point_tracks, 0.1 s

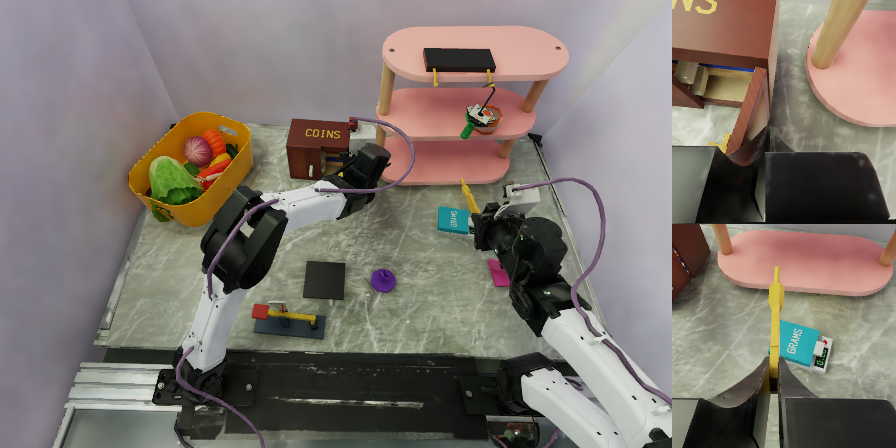R 294 -18 792, -14 -69 71, 99 -11 8, 6. L 53 -136 965, 1 -54 84, 100 -2 -2, 0. Camera 846, 1 -55 -83
0: (504.1, 259.4, 0.707)
1: (472.2, 216.2, 0.791)
2: (484.1, 214.9, 0.793)
10: (359.2, 192.4, 0.864)
11: (361.1, 170.0, 0.965)
12: (353.1, 170.2, 0.965)

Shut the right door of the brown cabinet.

0: (504.1, 259.4, 0.706)
1: (473.5, 216.1, 0.791)
2: (482.8, 215.0, 0.792)
10: (339.1, 184.2, 0.861)
11: (347.3, 165.4, 0.964)
12: (339.4, 164.8, 0.965)
